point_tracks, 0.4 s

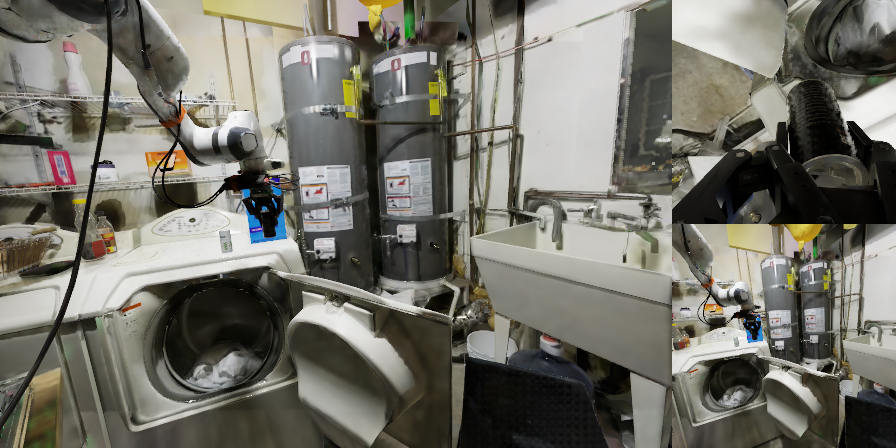R -223 -4 905, 14 91 39, -96 2 29, 42. Camera 256, -7 -98 -16
0: (260.1, 188.2, 0.858)
1: (277.2, 222.7, 0.896)
2: (260.8, 223.1, 0.914)

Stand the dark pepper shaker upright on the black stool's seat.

0: (322.0, 186.5, 0.731)
1: (334.8, 227.4, 0.765)
2: (328.9, 227.0, 0.779)
